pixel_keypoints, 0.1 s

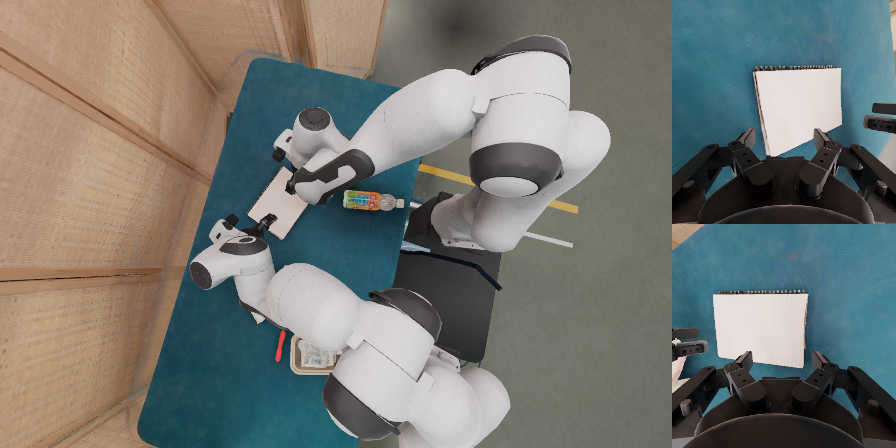R -115 -138 952, -21 28 94, 51 -78 35, 83. L -224 9 959, 25 -33 91, 61 -68 -41, 80. Camera 1021, 0 -13 -99

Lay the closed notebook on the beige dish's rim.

R462403542449452526467417538 L414514507439480514423518507
